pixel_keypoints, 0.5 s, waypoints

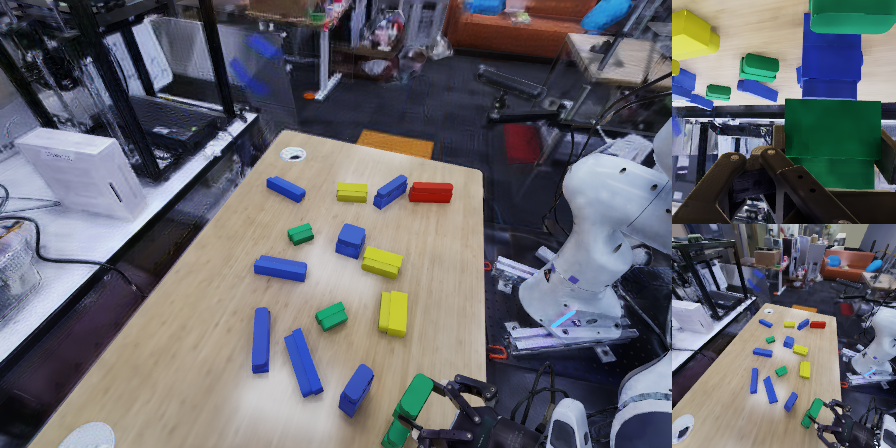R 122 269 499, -70 -10 70, -63 56 -54, 63. Camera 686, 5 -69 -72

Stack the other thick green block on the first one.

R655854548581772511569809553
